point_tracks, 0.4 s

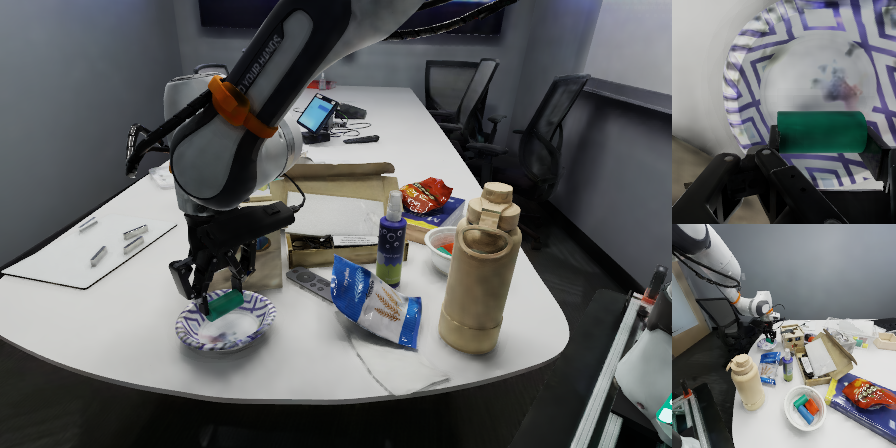R -187 125 648, -3 90 43, -66 31 -68, 59. Camera 448, 2 -90 -43
0: (213.8, 235.0, 0.597)
1: (241.6, 290.1, 0.675)
2: (199.9, 311.4, 0.621)

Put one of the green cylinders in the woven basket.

0: (212.3, 249.4, 0.602)
1: (230.7, 307.9, 0.666)
2: (209.5, 318.9, 0.640)
